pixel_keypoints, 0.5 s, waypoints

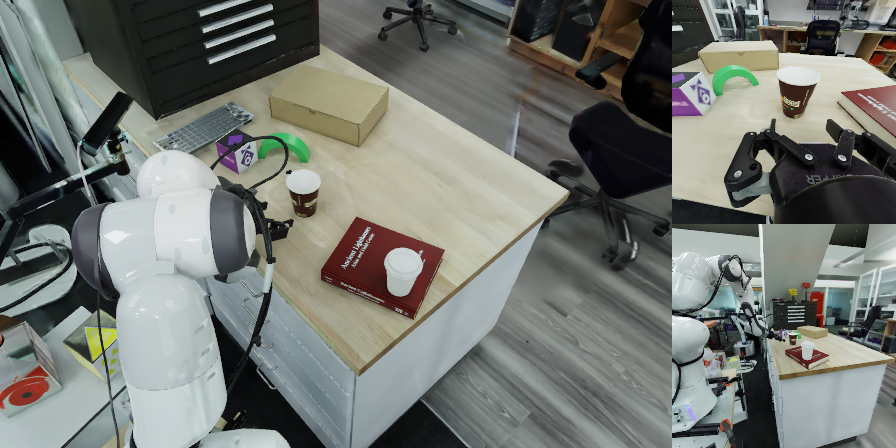R -144 -26 1295, 59 -24 77, 76 49 -43, 87. Camera 1017, 0 -66 -75

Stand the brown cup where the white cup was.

done
